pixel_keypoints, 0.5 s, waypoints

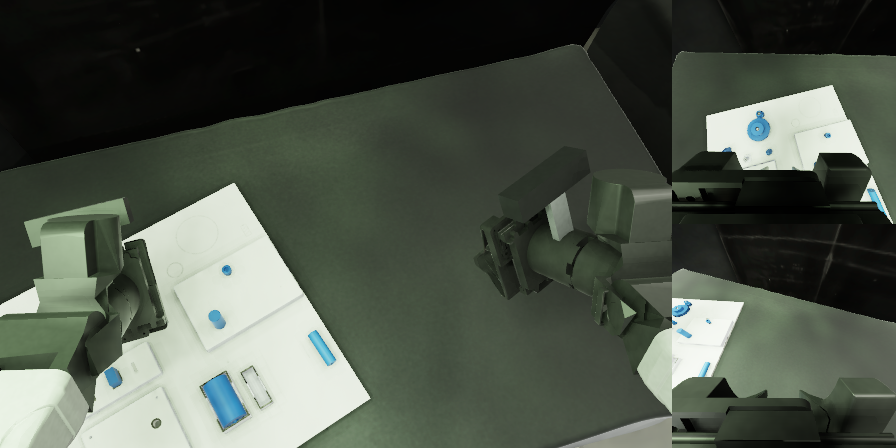R 196 34 671, -46 -27 84, 80 -54 26, 48. L -238 109 658, -20 -11 97, 95 -25 16, 35. Camera 754, 0 -43 -90

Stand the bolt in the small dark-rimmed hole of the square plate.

R741597500640564501678521499 L337580566384571553344570566
